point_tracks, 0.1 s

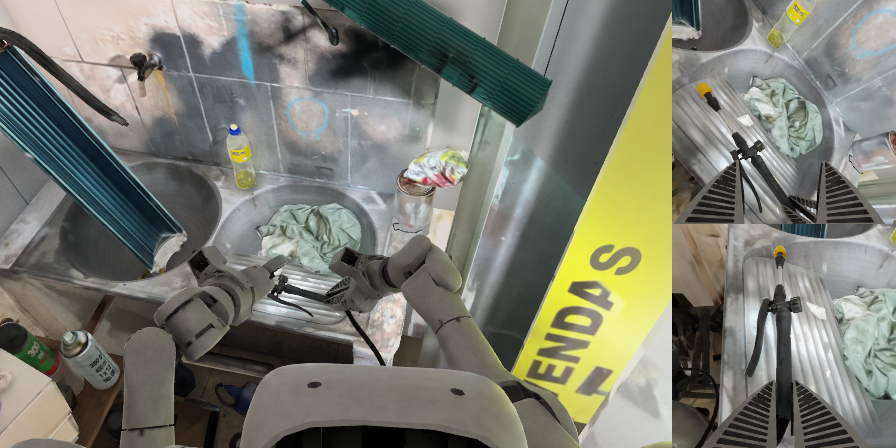R -14 170 1142, -51 32 80, 36 -77 53, 13. L -138 101 1020, 19 -10 98, 73 -66 -20, 79. Camera 1036, -2 -63 -78
0: (358.8, 287.6, 1.045)
1: (327.3, 305.3, 1.133)
2: (332.6, 292.8, 1.150)
10: (246.2, 287.1, 0.902)
11: (284.9, 258.3, 1.010)
12: (250.6, 289.5, 1.030)

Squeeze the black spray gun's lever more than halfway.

0: (358.0, 285.7, 1.049)
1: (327.4, 302.7, 1.138)
2: (330.5, 295.3, 1.149)
10: (246.2, 287.1, 0.902)
11: (285.1, 258.1, 1.009)
12: (250.4, 289.7, 1.030)
